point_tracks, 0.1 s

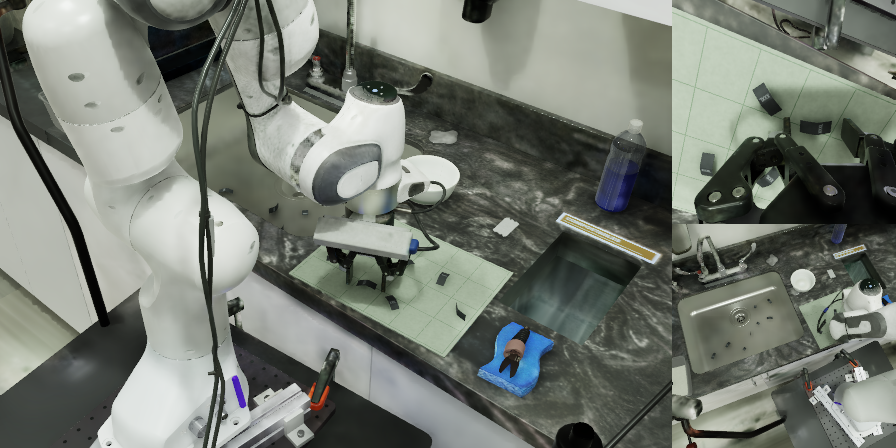R 50 93 1175, 0 78 63, -96 -18 21, 55. Camera 830, 1 -78 -63
0: (369.4, 223.9, 1.100)
1: (389.4, 285.7, 1.167)
2: (344.7, 276.7, 1.183)

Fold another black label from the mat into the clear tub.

0: (369.3, 223.8, 1.100)
1: (387.8, 285.3, 1.168)
2: (345.9, 276.9, 1.183)
